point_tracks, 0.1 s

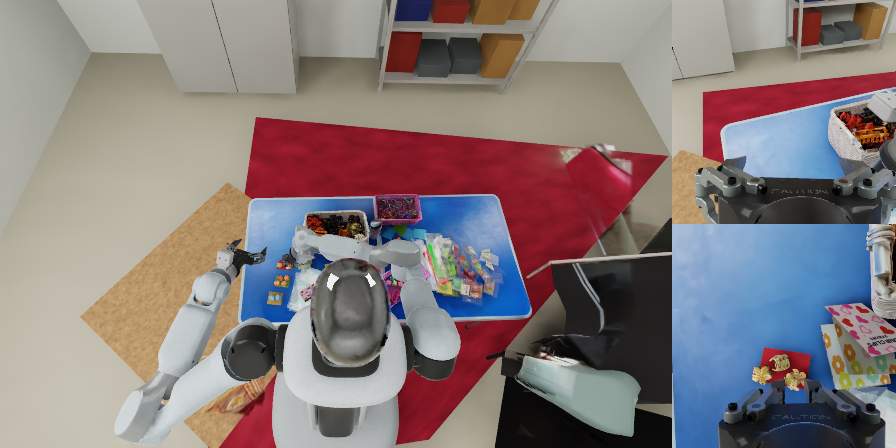R -203 183 1495, -32 41 86, 95 14 28, 21. L -303 72 1297, 23 -41 88, 95 28 -12, 101. Camera 1432, 2 -46 -89
0: (294.7, 257.6, 1.392)
1: (283.8, 266.2, 1.489)
2: (293.4, 267.3, 1.501)
10: (239.0, 259.4, 1.191)
11: (269.5, 248.0, 1.290)
12: (239.3, 238.6, 1.304)

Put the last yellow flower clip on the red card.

0: (294.5, 257.5, 1.392)
1: (285.4, 266.3, 1.491)
2: (291.7, 267.0, 1.499)
